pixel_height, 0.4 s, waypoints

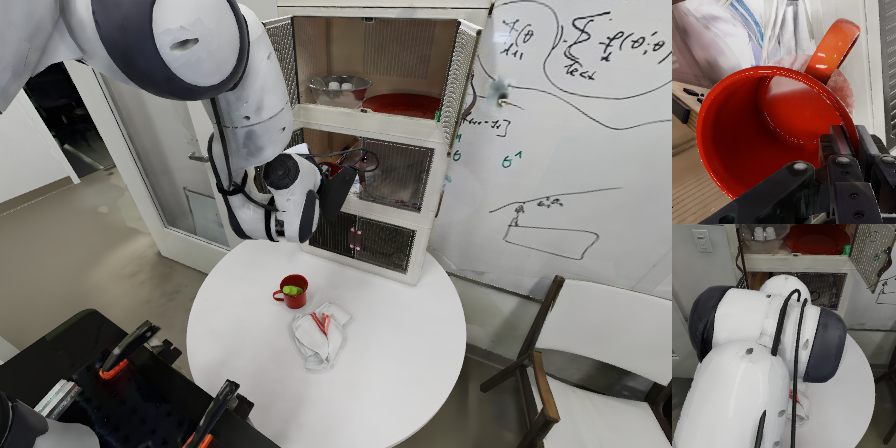R -39 450 734, 19 58 79, -43 78 -46, 7. Camera 821, 0 62 78, 100 0 0

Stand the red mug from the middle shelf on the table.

R291221304471508507493
